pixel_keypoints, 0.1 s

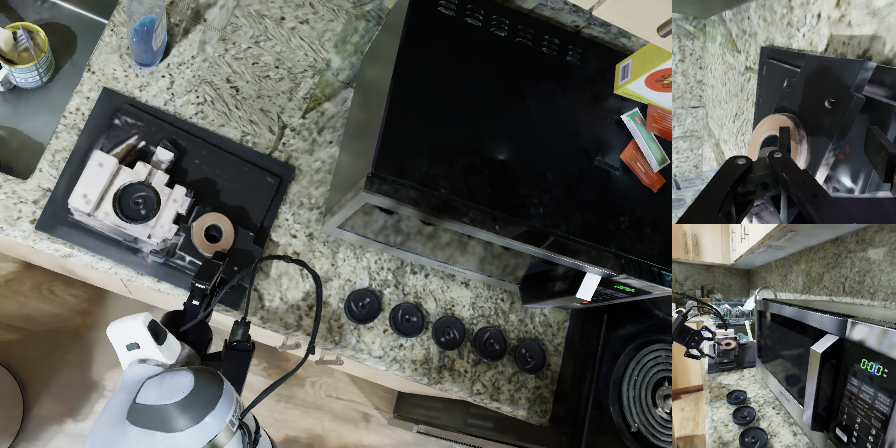R -179 71 926, 20 -61 77, -26 72 64, 57. Camera 1006, 24 -21 -95

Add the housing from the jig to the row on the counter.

R336676446374559457361611455
